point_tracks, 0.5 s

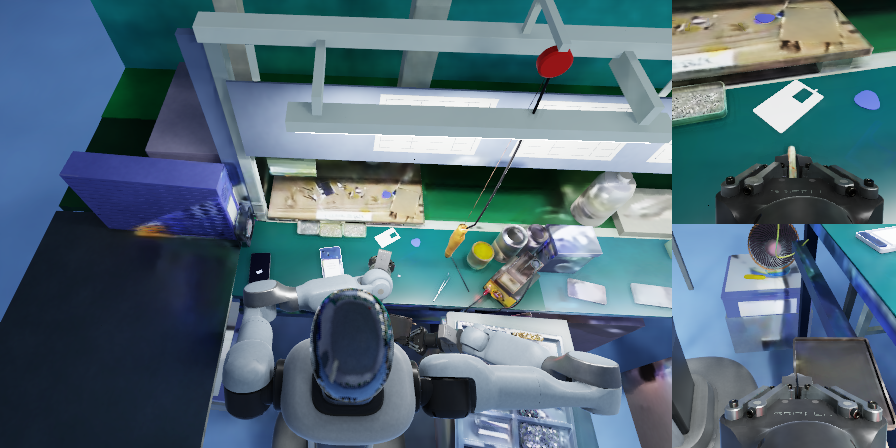R 209 410 1397, -75 19 63, 22 -84 50, 2. L 180 123 1513, 18 -21 96, 96 24 -13, 9. Camera 1368, 1 -52 -86
0: (426.2, 340.9, 1.321)
1: (395.2, 344.0, 1.391)
2: (396.1, 337.8, 1.402)
10: (381.1, 266.4, 1.397)
11: (387.1, 257.4, 1.511)
12: (379.6, 255.5, 1.515)

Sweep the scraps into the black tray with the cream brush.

0: (426.2, 341.0, 1.320)
1: (395.2, 343.7, 1.392)
2: (396.1, 338.1, 1.402)
10: (391.1, 269.7, 1.393)
11: (396.0, 260.3, 1.506)
12: (389.5, 258.6, 1.510)
